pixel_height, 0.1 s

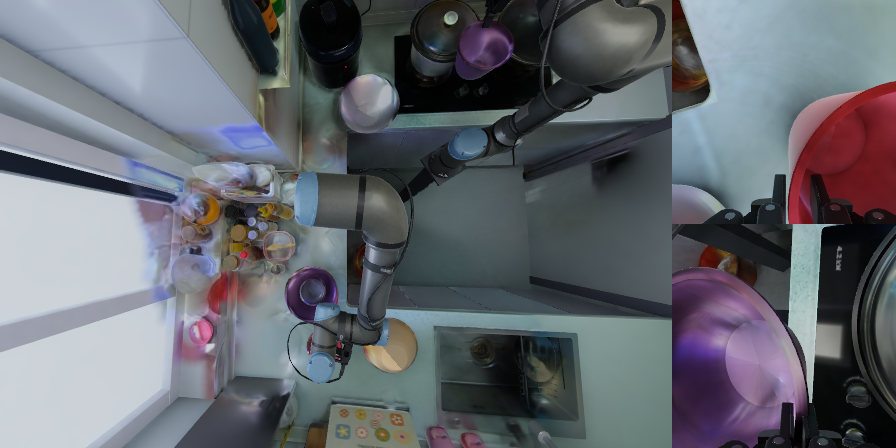R 459 669 741, -6 90 -44, -3 43 90, 8. L -107 868 -387, -3 99 -14, -28 -14 -95, 19. Camera 1000, -9 99 8, 100 9 0

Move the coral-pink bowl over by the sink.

R487023332500500500492 L329332143500500500499
